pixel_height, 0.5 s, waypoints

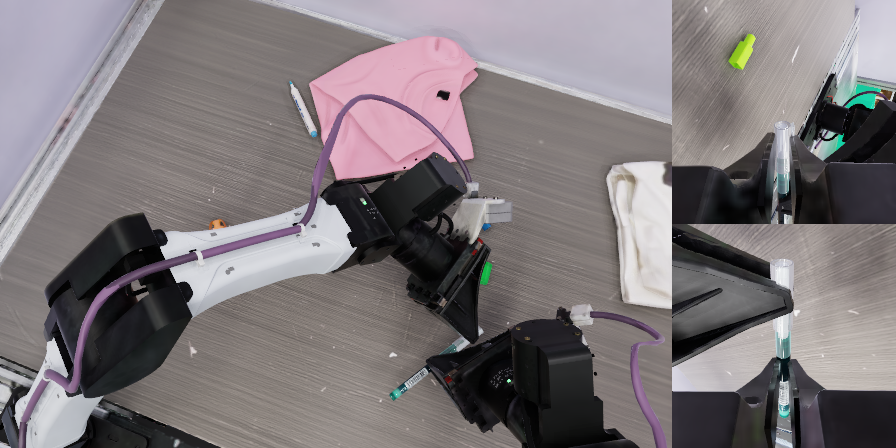R 124 645 56, -20 84 51, 48 54 -69, 8. L 163 650 102, 74 49 -46, 33 -86 -39, 11. Camera 740, 0 94 34, 100 1 0

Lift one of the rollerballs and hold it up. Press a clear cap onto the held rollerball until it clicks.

R440368093499500499492 L473325087499500499489
